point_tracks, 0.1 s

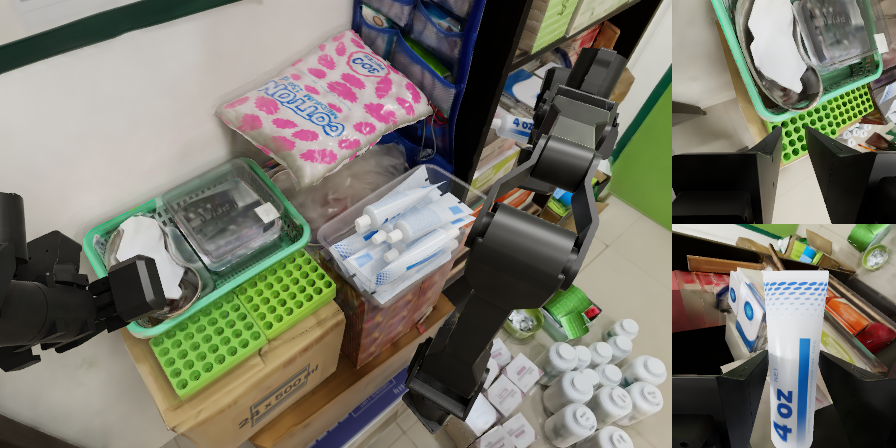R 345 -155 754, 23 -18 96, -21 95 23, 41. L -263 110 542, 17 20 97, 92 -39 -8, 21. Camera 657, 0 -61 -79
0: (556.1, 131.8, 0.640)
1: (544.9, 115.0, 0.747)
2: (533.5, 150.6, 0.761)
10: (41.5, 314.0, 0.426)
11: (135.6, 307.9, 0.540)
12: (106.1, 320.4, 0.543)

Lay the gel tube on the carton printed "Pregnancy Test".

0: (544.4, 135.2, 0.674)
1: (522.7, 129.5, 0.789)
2: (519.4, 140.7, 0.793)
10: (41.3, 314.2, 0.426)
11: (136.0, 307.7, 0.540)
12: (105.6, 320.7, 0.543)
